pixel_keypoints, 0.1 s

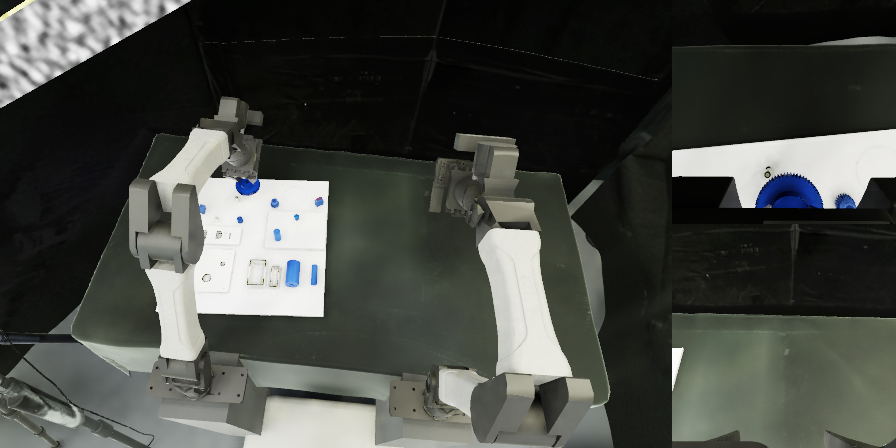R 238 -45 797, 3 -32 95, 100 9 -1, 72. L -229 -111 1007, 2 7 100, 99 12 -3, 29. Camera 899, 3 -51 -86

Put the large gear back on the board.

R634495500592464500641470500 L428418501447437499432431502
